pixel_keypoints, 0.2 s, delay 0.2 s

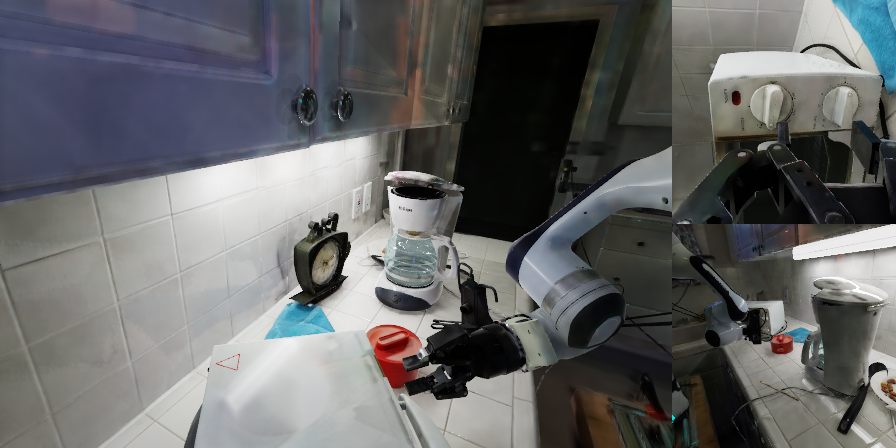R 120 244 534, -97 22 -13, 15 90 41, 46. Camera 523, 3 -94 -34

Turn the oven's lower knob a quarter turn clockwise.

R647692504578703508582744502
